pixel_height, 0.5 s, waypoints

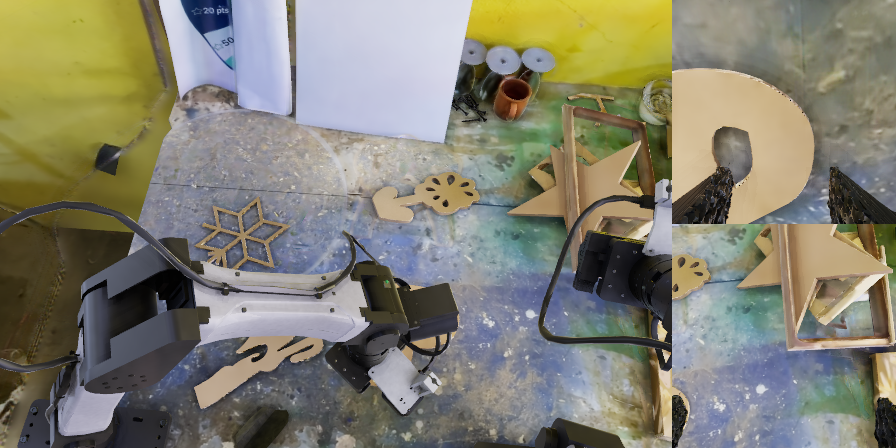R 341 591 272, 13 78 62, 98 1 -21, 93. L 42 805 205, 1 100 0, -70 1 -71, 49. Camera 834, 0 88 48, 100 0 0

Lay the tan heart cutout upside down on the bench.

R625259243500500500501 L324287111507468481545
